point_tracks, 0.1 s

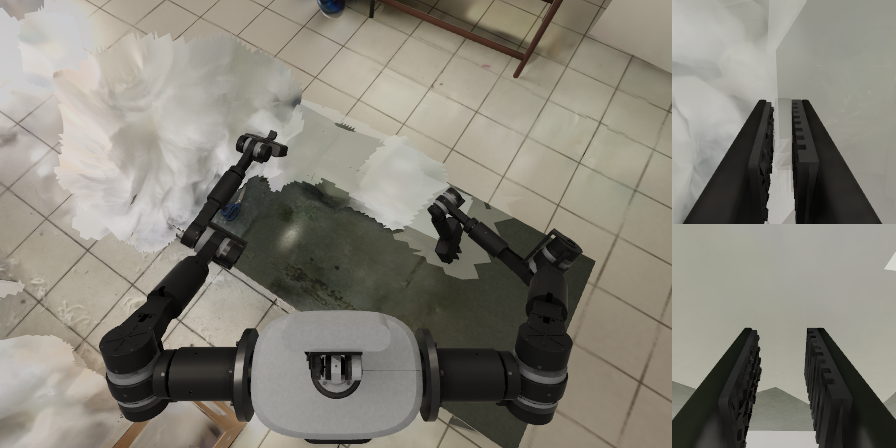R 447 110 1463, 46 51 72, 40 -85 35, 21. L -231 -302 1533, 24 -17 96, 92 36 -17, 8. Camera 1414, -1 -39 -92
0: (448.4, 237.9, 1.376)
1: (455.0, 258.6, 1.456)
2: (458.3, 249.0, 1.470)
10: (263.8, 145.4, 1.418)
11: (279.8, 147.3, 1.531)
12: (273.3, 144.9, 1.536)

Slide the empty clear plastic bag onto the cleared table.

0: (446.9, 241.3, 1.373)
1: (453.5, 262.0, 1.452)
2: (456.8, 252.3, 1.466)
10: (263.8, 145.4, 1.419)
11: (278.9, 147.0, 1.532)
12: (274.3, 145.3, 1.535)
